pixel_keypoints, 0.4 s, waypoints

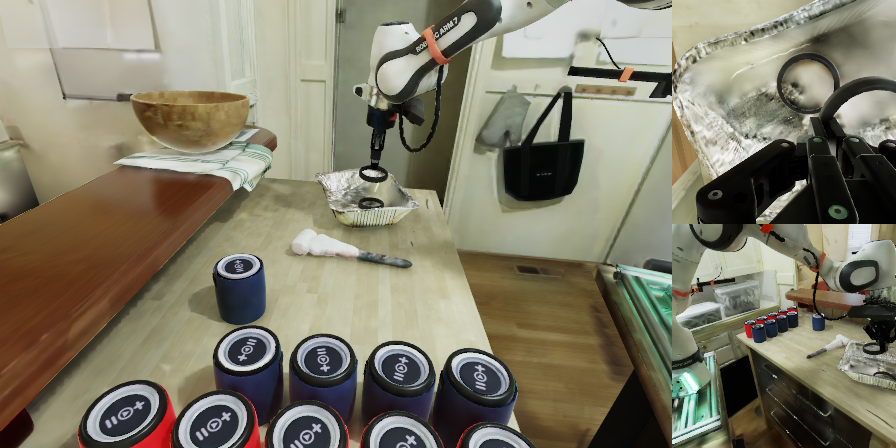R 107 -163 997, -5 79 61, -17 60 -78, 5. Camera 440, 4 -89 -45

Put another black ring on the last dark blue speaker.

R510352338508424342506429346
